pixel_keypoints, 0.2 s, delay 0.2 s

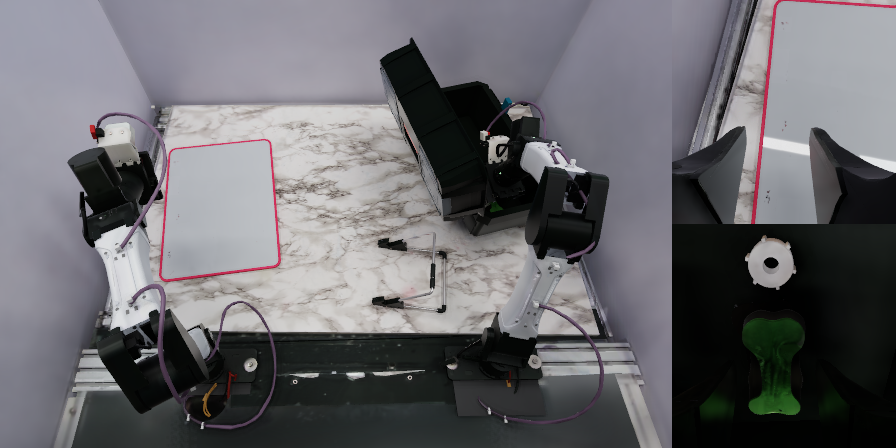R 406 -65 1096, -8 20 98, 97 -22 12, 48. L -404 -92 883, -18 -55 82, 98 -16 10, 42. Camera 946, 0 -51 -86

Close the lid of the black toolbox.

R682419463649439470671429467 L295479500325431501292437500
